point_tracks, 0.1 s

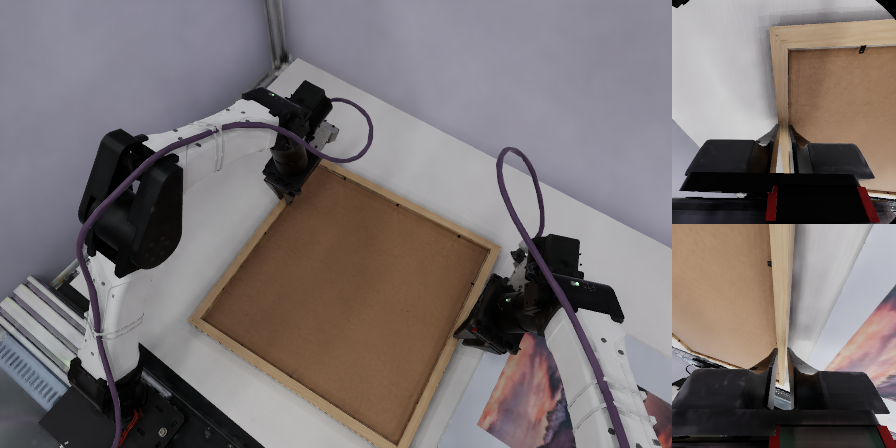R 215 181 711, -23 24 94, 81 58 5, 16. L -96 -58 848, 3 27 96, 84 52 -17, 16. Camera 756, 0 -45 -89
0: (510.8, 333.7, 0.598)
1: (457.3, 327.2, 0.710)
2: (474.6, 339.6, 0.712)
10: (277.8, 170.9, 0.733)
11: (294.9, 199.1, 0.845)
12: (280.1, 189.9, 0.851)

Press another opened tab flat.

0: (507.9, 334.1, 0.608)
1: (455.8, 328.1, 0.721)
2: (473.1, 340.7, 0.722)
10: (281.5, 178.3, 0.745)
11: (296.7, 207.0, 0.855)
12: (288.5, 202.1, 0.860)
